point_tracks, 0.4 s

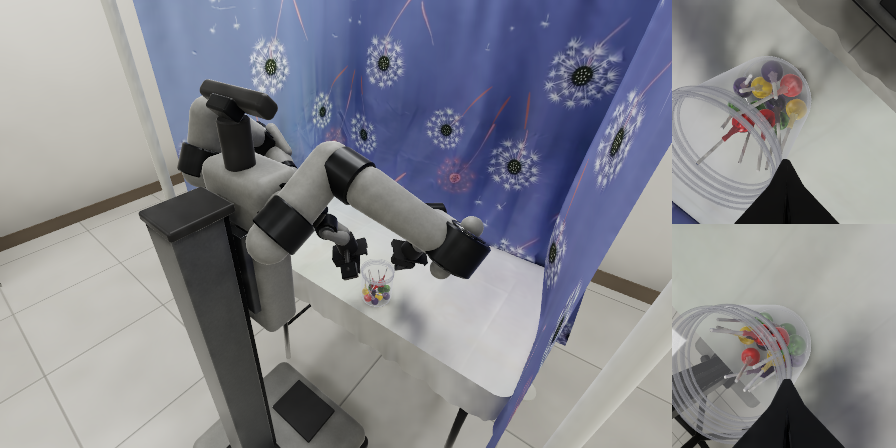R 183 130 1020, -29 59 75, 96 19 22, 0. L 69 138 1022, 35 74 57, -94 27 23, 0. Camera 814, 0 -83 -56
0: (415.3, 245.5, 0.929)
1: (393.5, 266.5, 1.018)
2: (399.6, 267.5, 1.022)
10: (345.3, 241.4, 0.954)
11: (355.5, 270.4, 1.025)
12: (361.8, 268.9, 1.020)

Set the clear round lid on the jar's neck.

0: (415.8, 247.0, 0.933)
1: (393.2, 267.5, 1.020)
2: (399.2, 268.7, 1.025)
10: (344.7, 240.6, 0.960)
11: (355.5, 268.8, 1.032)
12: (361.7, 267.2, 1.027)
